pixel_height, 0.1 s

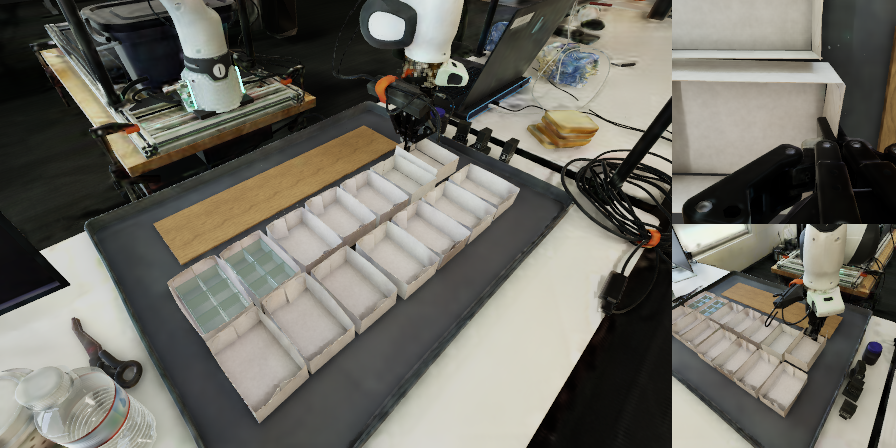R 176 444 693, -3 100 1, -66 -3 75, 2. Camera 469, 0 72 70, 100 -1 0

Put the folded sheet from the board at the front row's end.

R408153014500498497498
